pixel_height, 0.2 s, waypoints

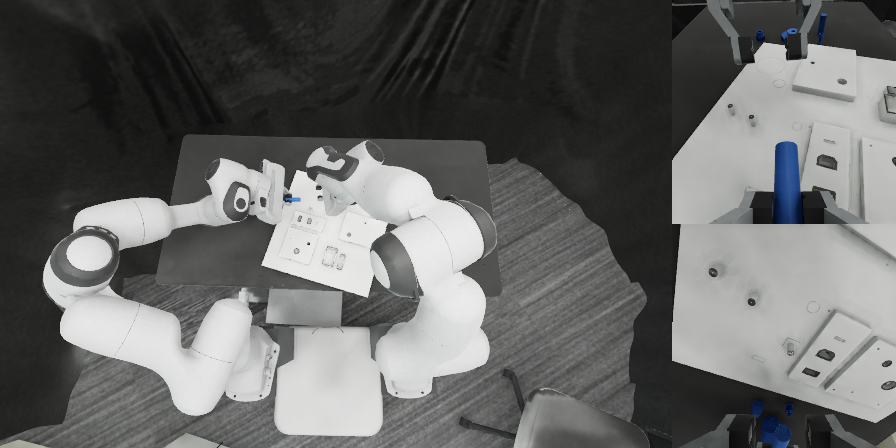R -68 1042 448, -57 82 -7, 15 2 -99, 26. L -176 1069 436, 64 77 -1, -1 0 -100, 14. Camera 1177, -1 95 31, 100 1 0

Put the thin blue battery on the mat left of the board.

R339191121503474486505 L271206094500500500486
